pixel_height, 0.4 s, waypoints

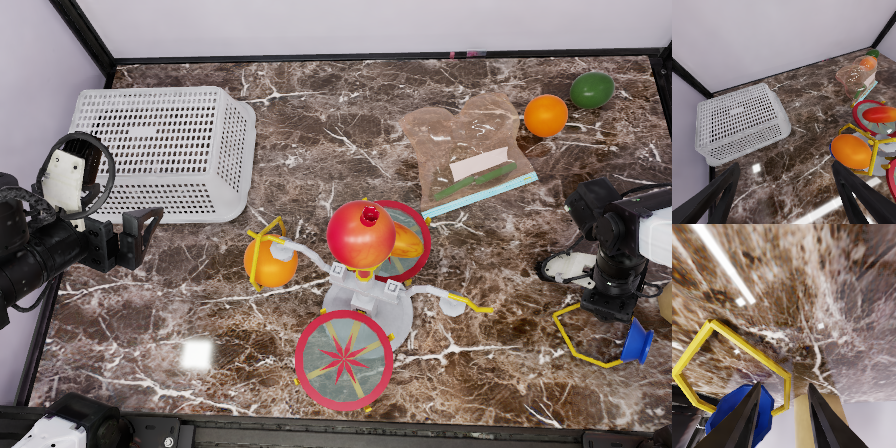R 370 822 218, 25 96 -15, 48 1 88, 48. L -306 559 288, 31 59 74, 92 0 -39, 93. Camera 850, -7 91 41, 100 7 0

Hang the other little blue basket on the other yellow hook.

R608303027502499501501 L125203291499499500501
